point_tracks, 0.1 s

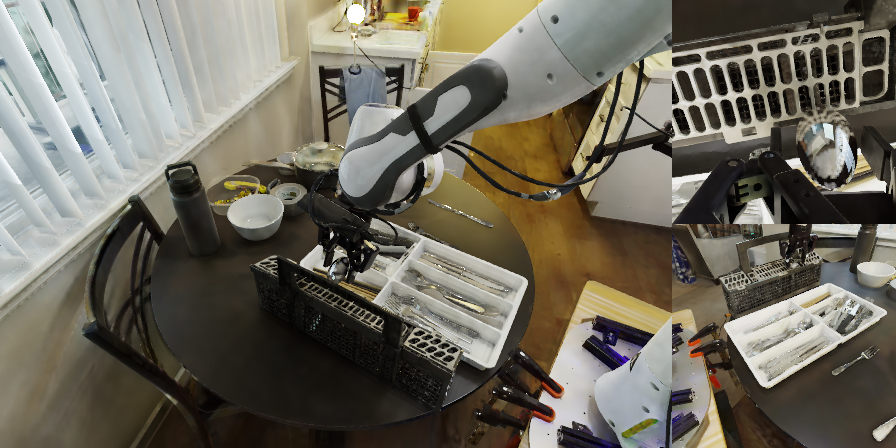R 5 99 772, -21 86 47, -74 -45 50, 60. Camera 731, -1 -77 -64
0: (351.1, 222.0, 0.715)
1: (352.7, 280.8, 0.752)
2: (324.6, 261.2, 0.792)

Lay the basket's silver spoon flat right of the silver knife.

0: (351.1, 222.0, 0.715)
1: (352.0, 280.4, 0.753)
2: (325.5, 261.9, 0.791)
